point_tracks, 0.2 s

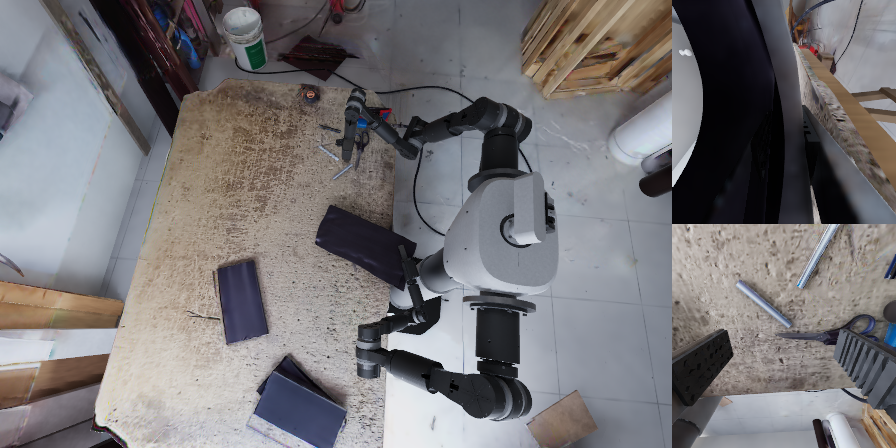R 53 -319 1464, -2 29 96, 17 -94 28, 80. L 279 107 1422, -25 -92 30, 0 31 95, 17. Camera 1436, 0 -31 -95
0: (349.6, 137.5, 1.349)
1: (346.2, 162.0, 1.450)
2: (349.8, 142.1, 1.478)
10: (409.7, 275.9, 1.386)
11: (400.1, 249.9, 1.439)
12: (401.7, 247.9, 1.404)

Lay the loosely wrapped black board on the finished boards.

0: (349.2, 137.2, 1.347)
1: (345.8, 161.8, 1.448)
2: (349.4, 141.9, 1.476)
10: (409.8, 275.9, 1.385)
11: (400.6, 249.4, 1.429)
12: (401.4, 248.3, 1.410)
